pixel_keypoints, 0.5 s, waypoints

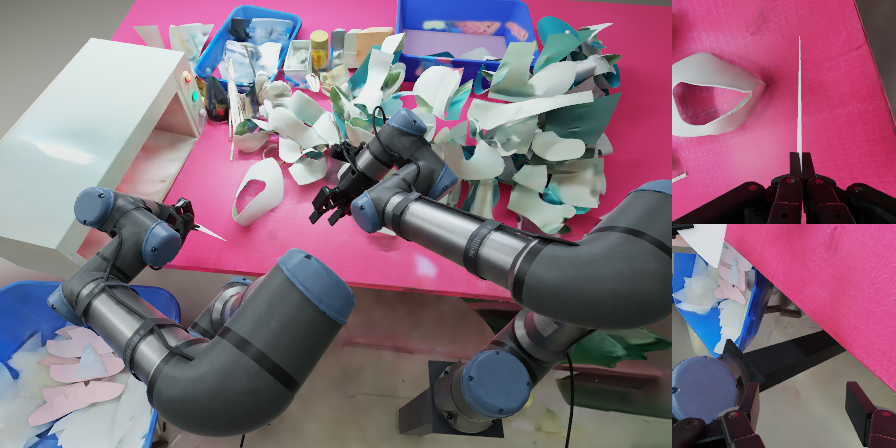R -33 -9 939, -60 64 47, 66 6 75, 60. L -368 7 1005, 24 13 96, -40 91 -2, 2. Camera 1012, 1 -51 -86

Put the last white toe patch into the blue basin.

R517444499 L259581440288598444289589448
